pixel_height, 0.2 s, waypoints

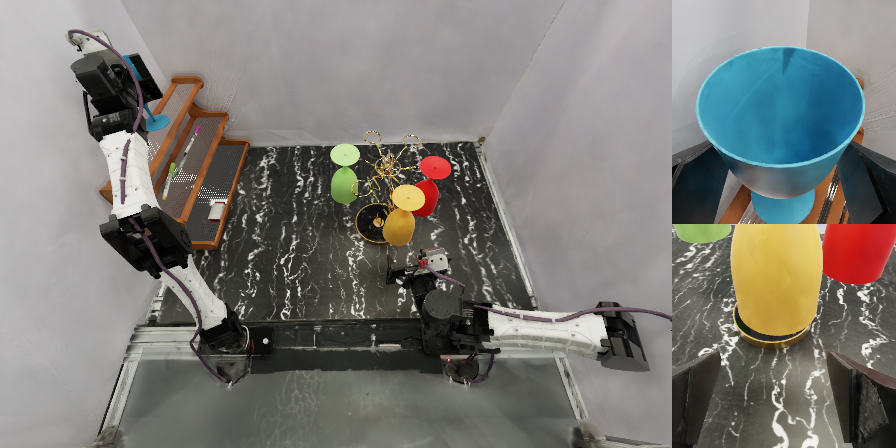R 169 689 315, -17 4 98, 99 -1 17, 88. L -530 425 674, -39 6 92, 92 -1 39, 79. Camera 851, -2 86 51, 100 3 0

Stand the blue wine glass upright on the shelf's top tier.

R407255161498500500500 L132085424500500499478
